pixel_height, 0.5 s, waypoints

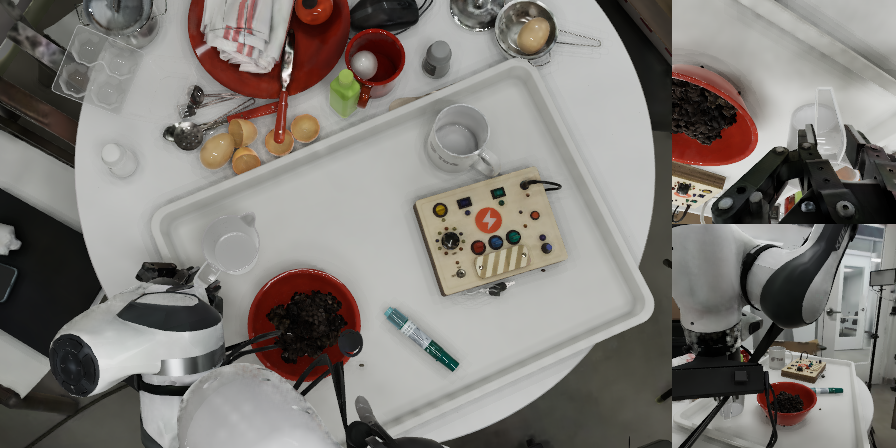R -183 1213 148, 26 89 38, -82 0 57, 26. Camera 1305, 0 98 19, 100 0 0

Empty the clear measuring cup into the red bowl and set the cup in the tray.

R203282084500497499474
